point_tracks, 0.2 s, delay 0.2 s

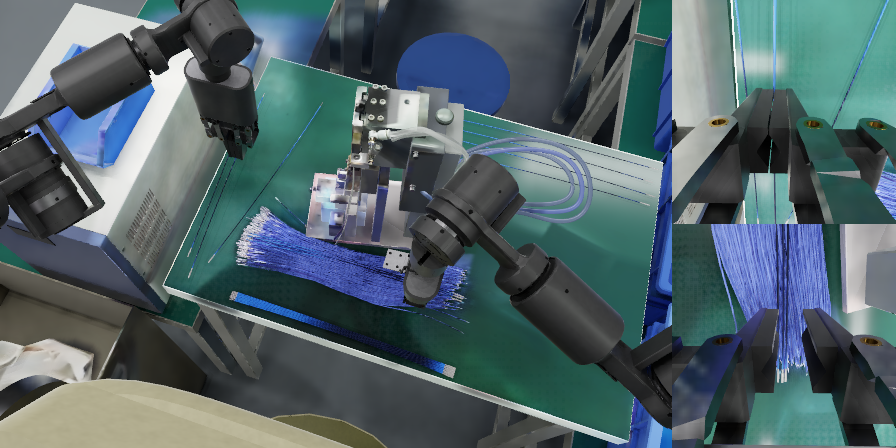R 130 84 929, 9 20 98, 30 -94 16, 16. L -169 -129 1037, -1 43 90, 96 26 -11, 1. Camera 938, 0 -42 -91
0: (425.1, 268.7, 0.812)
1: (417.8, 289.8, 0.926)
2: (424.4, 267.4, 0.932)
10: (226.4, 106.4, 0.929)
11: (242.9, 150.1, 1.036)
12: (231.4, 147.1, 1.038)

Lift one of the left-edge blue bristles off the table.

0: (425.2, 268.7, 0.812)
1: (417.6, 290.5, 0.926)
2: (424.7, 266.7, 0.933)
10: (232.9, 113.0, 0.920)
11: (248.8, 155.7, 1.028)
12: (237.4, 153.8, 1.029)
